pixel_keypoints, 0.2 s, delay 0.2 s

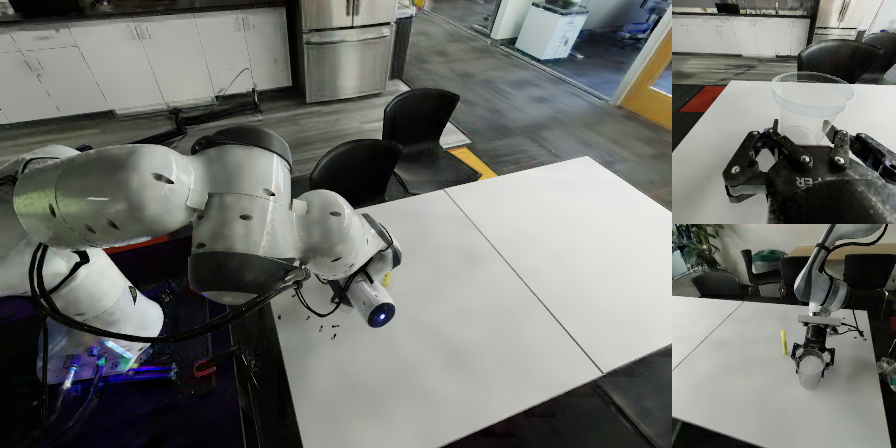R -1 101 1018, -30 -29 91, 94 -23 24, 78. Camera 849, 1 -69 -72

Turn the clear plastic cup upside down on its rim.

R506540479488546493505539485
